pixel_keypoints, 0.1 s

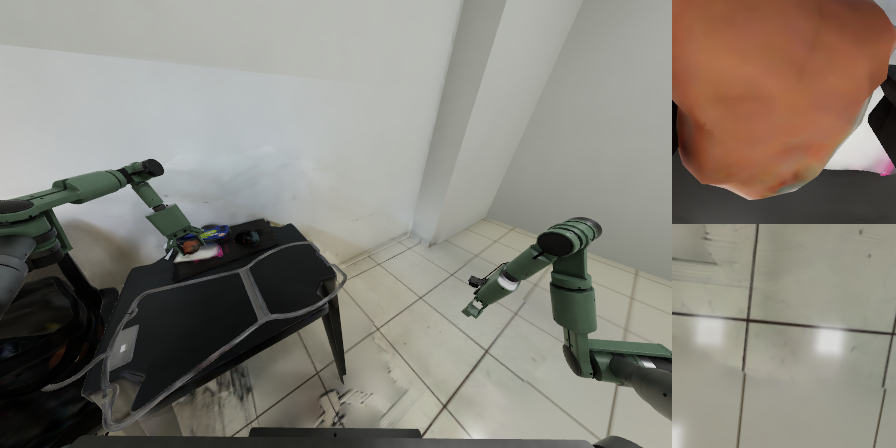R 448 266 624, -1 69 73, 75 -48 46, 75. L -607 104 803, 24 82 52, 74 -50 44, 62. Base. Camera 536, 0 -87 -50

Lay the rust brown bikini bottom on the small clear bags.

R656596500 L340503501367531498351545504 B500500500
